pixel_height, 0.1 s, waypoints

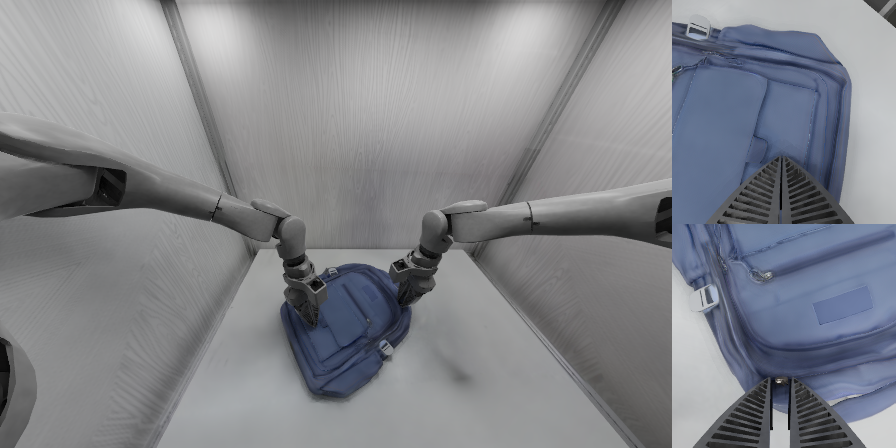R 232 586 399, -9 100 4, -25 -6 96, 18. L -74 589 326, 14 98 -16, -71 -1 -70, 0. Base. Camera 675, 0 55 84, 100 0 0

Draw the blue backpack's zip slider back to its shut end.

R405305088497513502499 L313323083500499501500 B500500500
